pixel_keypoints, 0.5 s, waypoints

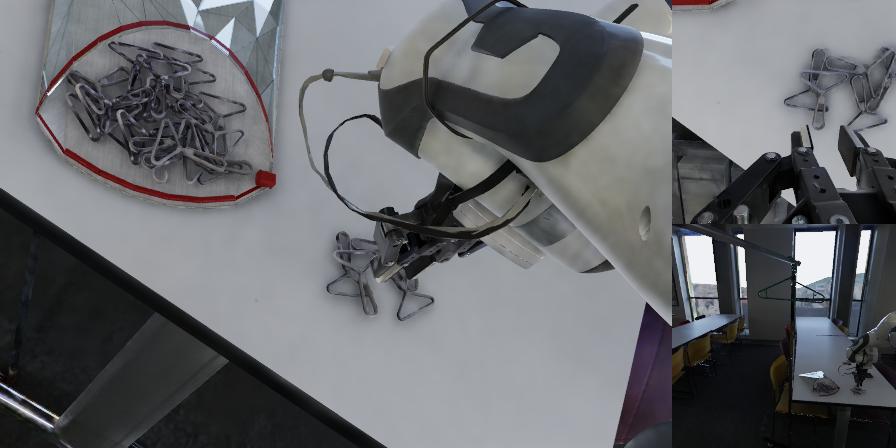R 52 33 831, -46 45 76, 84 -6 54, 28. Camera 696, 47 -44 -76

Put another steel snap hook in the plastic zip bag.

R665496490556592493599591490
